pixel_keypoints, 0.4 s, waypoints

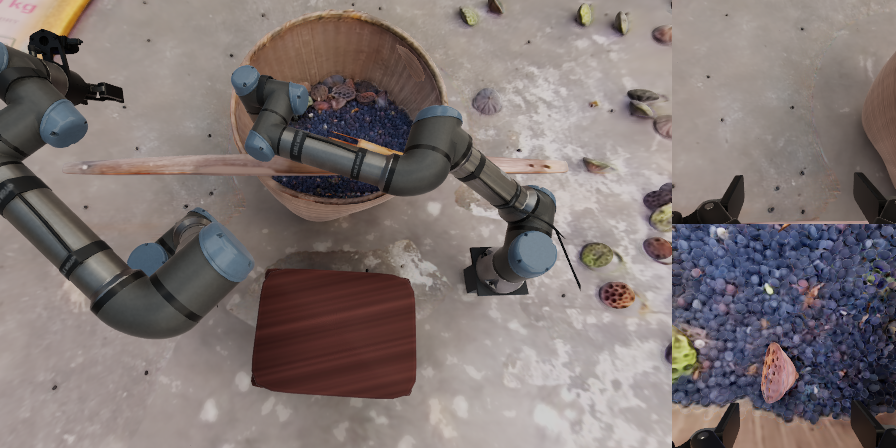R -188 -262 1168, 14 35 93, 43 82 -37, 88. L -576 -309 863, -1 -14 99, 100 -4 0, 88. Camera 1324, 0 -34 -94

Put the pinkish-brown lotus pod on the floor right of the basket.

R433355507439370507451405506
